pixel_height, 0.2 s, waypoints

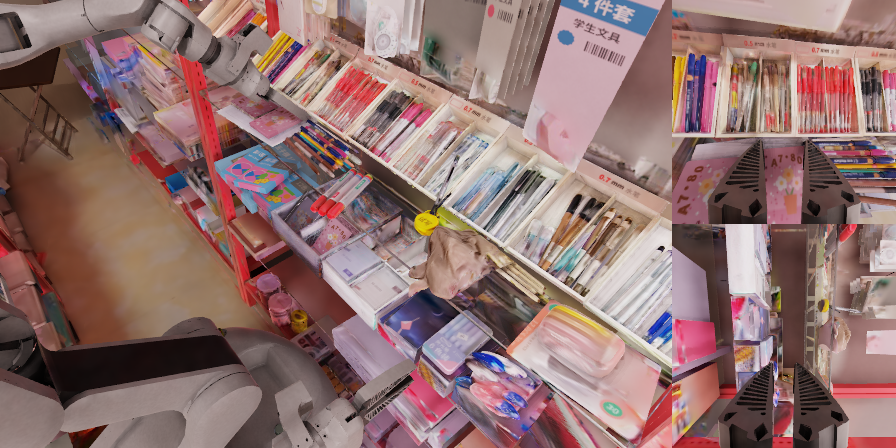R 109 716 368, 80 0 60, 0 -100 0, 37. L -106 566 960, 58 73 35, 59 -8 -80, 73. Camera 840, -1 70 71, 100 1 0

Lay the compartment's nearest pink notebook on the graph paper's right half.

R405375125500500500501 L293108277500500499496
